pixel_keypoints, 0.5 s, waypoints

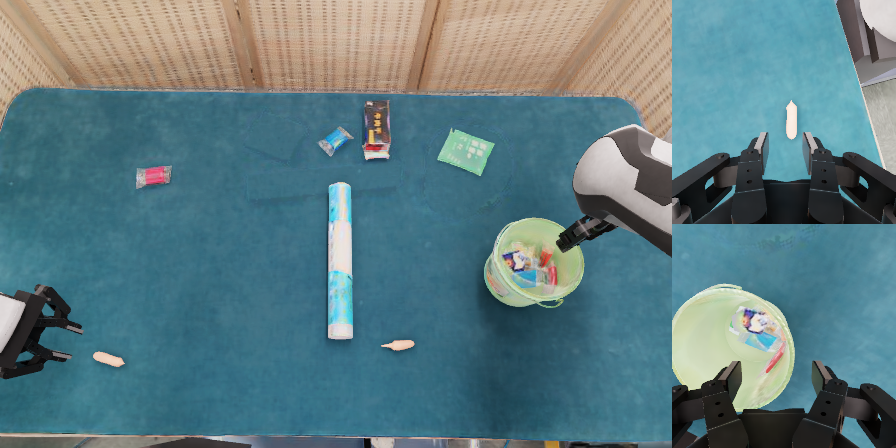R 394 19 757, -9 41 91, 89 -37 26, 62. L -421 182 733, 27 42 87, -26 90 -36, 32. Camera 872, 1 -36 -93

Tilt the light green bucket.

R794463512725527511764499510 L163646500222701499240648501
